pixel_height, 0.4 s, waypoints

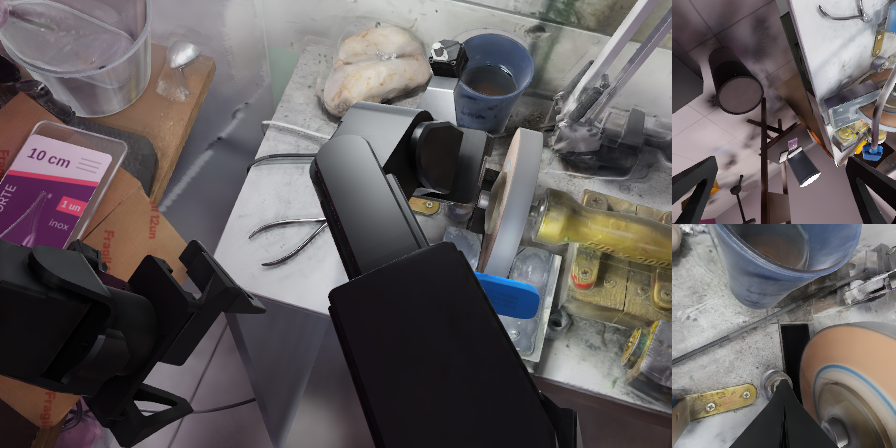R 123 664 392, 48 82 31, 85 -34 -40, 0. L -96 596 186, 56 82 10, 59 -47 66, 99. Camera 723, 0 89 45, 100 0 0

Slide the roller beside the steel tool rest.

R459181049499500499500 L222354114504511500500
